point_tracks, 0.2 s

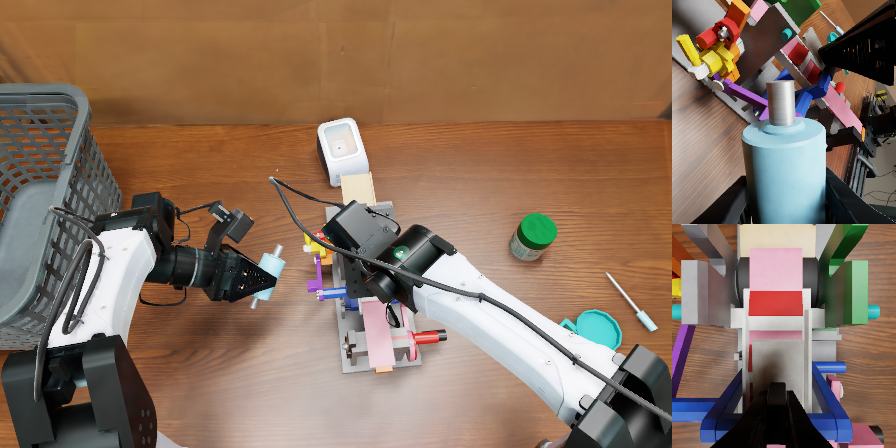R 60 78 757, -3 10 99, 100 -8 3, 10. L -115 85 738, 84 19 51, 48 20 -86, 38. Camera 866, -1 -48 -88
0: (382.3, 272.5, 0.637)
1: (364.0, 273.1, 0.756)
2: (382.2, 271.5, 0.757)
10: (187.4, 266.4, 0.676)
11: (269.8, 282.9, 0.713)
12: (257.3, 272.2, 0.762)

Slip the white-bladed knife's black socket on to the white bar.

0: (381.5, 263.8, 0.640)
1: (365.9, 270.1, 0.758)
2: (378.0, 269.0, 0.759)
10: (187.5, 266.5, 0.676)
11: (268.7, 282.0, 0.717)
12: (258.4, 273.2, 0.758)
